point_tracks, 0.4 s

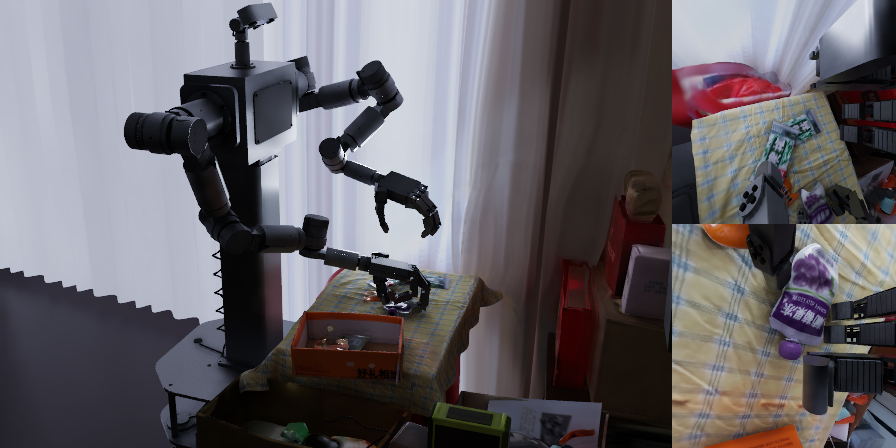R 175 218 1958, 3 92 38, -82 -19 54, 61, tips -58 -56 143, -78 -132 143, -47 -136 136, -6 -90 64. L 203 9 2102, -10 93 36, 99 13 -7, 97, tips -59 61 142, -81 169 130, -59 195 128, -11 105 32. Camera 897, 0 -94 -34
0: (399.8, 263.9, 1.913)
1: (412.7, 307.1, 1.937)
2: (387.1, 299.7, 1.980)
3: (-0.058, -0.056, 0.143)
4: (-0.078, -0.132, 0.143)
5: (-0.047, -0.136, 0.136)
6: (-0.006, -0.090, 0.064)
10: (410.6, 188.3, 2.059)
11: (424.8, 229.5, 2.098)
12: (385.3, 224.2, 2.106)
13: (-0.059, 0.061, 0.142)
14: (-0.081, 0.169, 0.130)
15: (-0.059, 0.195, 0.128)
16: (-0.011, 0.105, 0.032)

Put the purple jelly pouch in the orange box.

0: (399.6, 262.3, 1.912)
1: (410.5, 304.9, 1.939)
2: (389.3, 298.9, 1.975)
4: (-0.078, -0.132, 0.144)
5: (-0.047, -0.137, 0.136)
10: (410.6, 188.3, 2.059)
11: (425.0, 229.6, 2.098)
12: (385.0, 224.2, 2.106)
14: (-0.081, 0.168, 0.130)
